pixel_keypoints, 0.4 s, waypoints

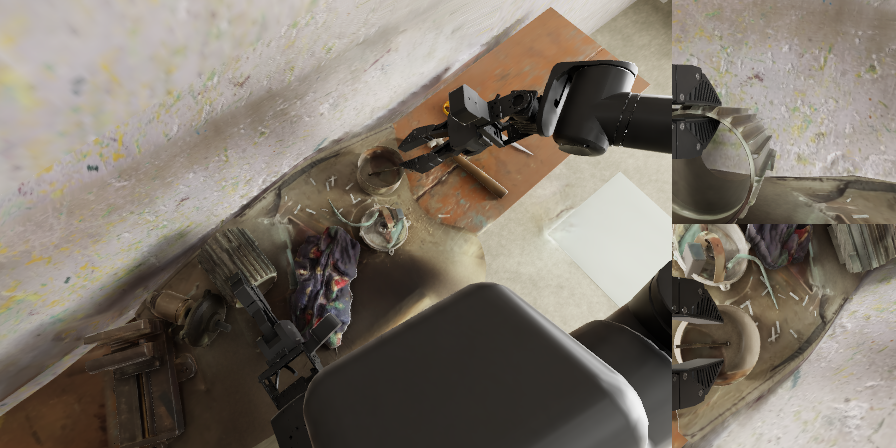R 153 -147 797, -67 20 72, 0 -96 27, 35. L -191 110 721, -61 -74 28, 16 23 96, 10. Camera 839, 0 -30 -95

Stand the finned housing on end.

R624401495575447500572406495 L412649405397570452391564468
